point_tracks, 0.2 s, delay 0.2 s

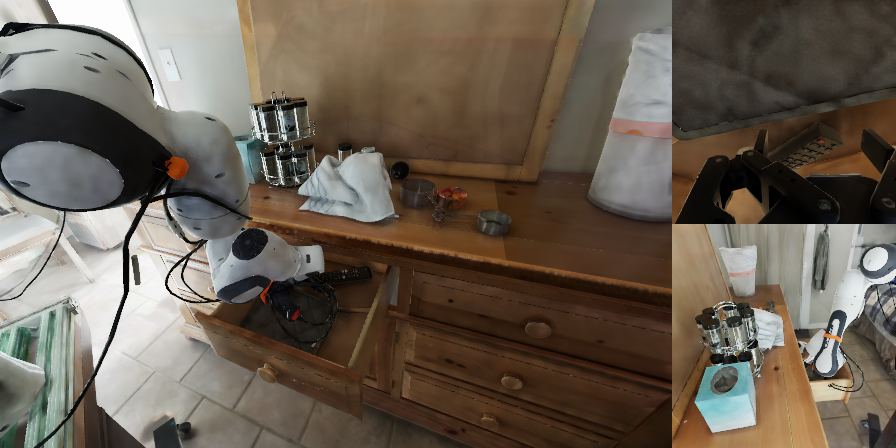R -48 177 809, 34 41 85, -75 -42 51, 88. Camera 342, -7 -84 -53
0: (301.7, 273.5, 0.707)
1: (333.4, 293.7, 0.782)
2: (307.1, 274.3, 0.836)

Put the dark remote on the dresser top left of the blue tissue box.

0: (307.7, 271.2, 0.728)
1: (340.1, 288.2, 0.803)
2: (313.5, 270.7, 0.858)
